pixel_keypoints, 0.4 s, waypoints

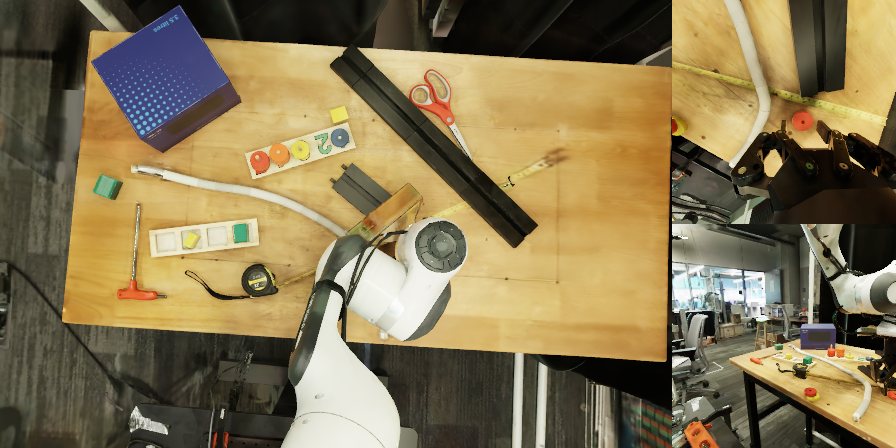R 141 58 1004, 1 8 100, 78 -62 4, 54. Camera 1023, 0 -7 -100

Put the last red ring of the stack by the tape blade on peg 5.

R581539504555560504586523504
